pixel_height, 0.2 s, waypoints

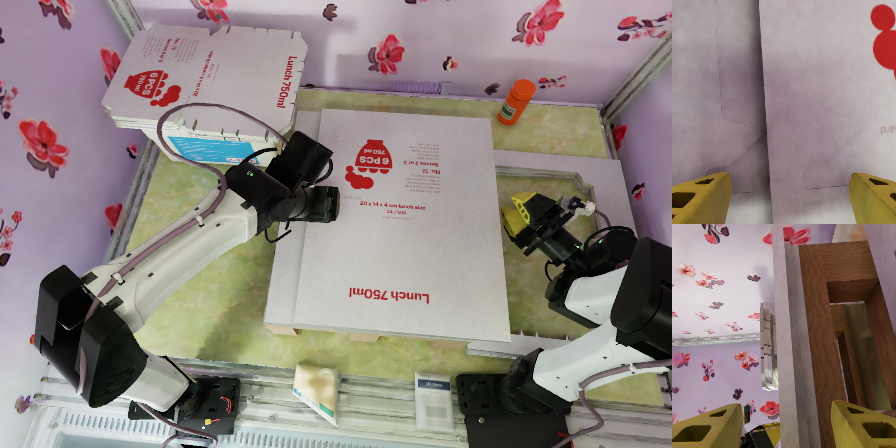R 331 672 346, -62 3 79, -1 100 -4, 42. L -53 653 344, 20 88 44, 98 -14 -16, 58. Camera 803, -1 91 41, 100 2 0

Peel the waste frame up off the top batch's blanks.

R510205132500500500499 L314199163503500497499
